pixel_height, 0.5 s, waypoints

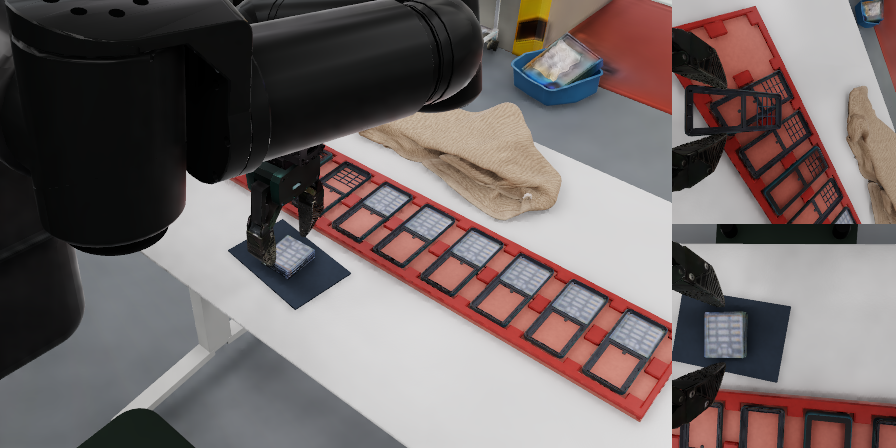R -65 740 766, 0 100 0, 61 0 79, 67. L -237 705 1037, 50 84 20, 33 3 -94, 54. Camera 763, 0 67 74, 100 0 0

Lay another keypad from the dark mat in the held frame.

R289251023500500500501 L207141063492569498487
